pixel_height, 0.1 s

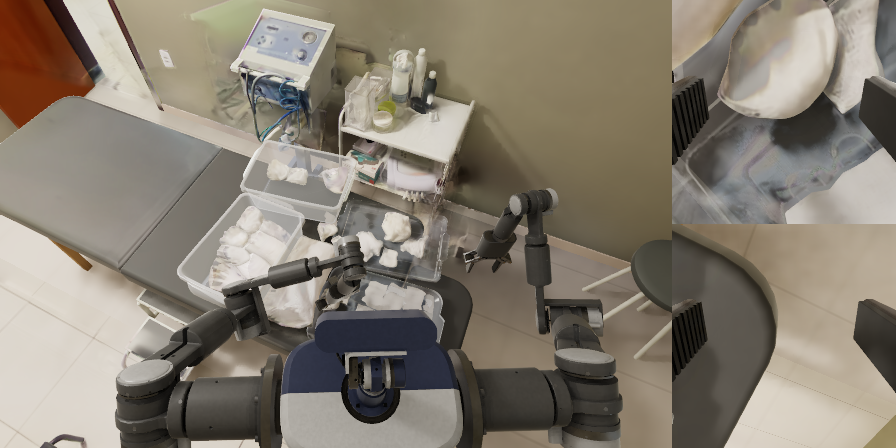R 444 1160 598, -1 100 -4, 100 2 1, 75. L -25 1208 516, -17 96 20, 87 6 48, 74. Camera 1276, -1 83 56, 100 2 0

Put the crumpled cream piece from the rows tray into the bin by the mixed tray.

R480270116 L333304054500500501500
